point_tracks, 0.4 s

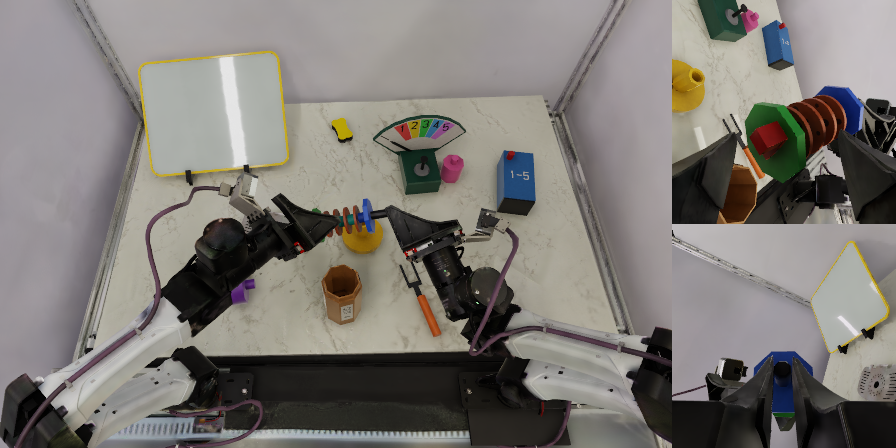R 104 -19 787, -36 -90 24, 27 15 95, 13. L -30 1 811, 66 -57 49, 46 -20 -86, 83. Camera 963, -3 -50 -87
0: (425.6, 278.2, 0.758)
1: (395.4, 211.1, 0.771)
2: (398.1, 214.4, 0.803)
10: (268.8, 266.3, 0.752)
11: (332.4, 218.2, 0.767)
12: (307.1, 230.2, 0.855)

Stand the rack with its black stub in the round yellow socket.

0: (427.8, 277.0, 0.773)
1: (415.5, 208.2, 0.801)
2: (413.0, 212.2, 0.820)
10: (284.9, 243.8, 0.721)
11: (336.6, 179.8, 0.736)
12: (319.3, 207.2, 0.825)
